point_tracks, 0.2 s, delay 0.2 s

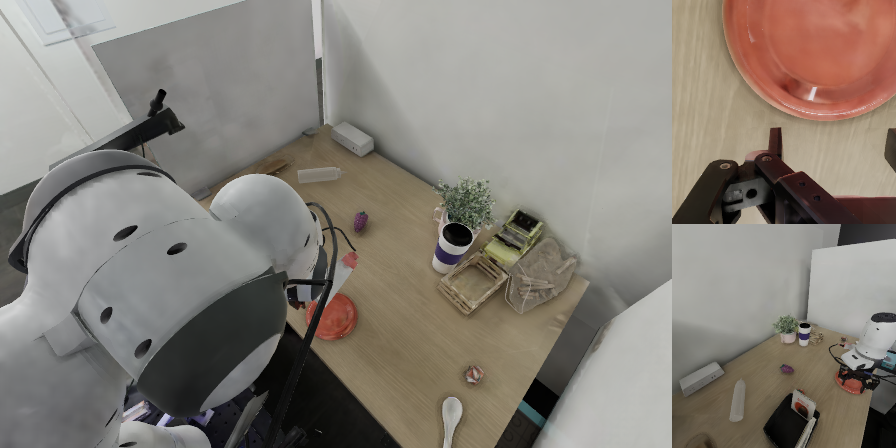R -73 202 893, 1 62 78, -57 64 -51, 71. Camera 868, 0 -62 -78
0: (306.9, 274.4, 0.799)
1: (319.9, 283.8, 0.916)
2: (300.1, 308.2, 0.870)

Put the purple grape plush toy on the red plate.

0: (318.7, 249.1, 0.831)
1: (333.7, 263.0, 0.943)
2: (310.0, 281.1, 0.909)
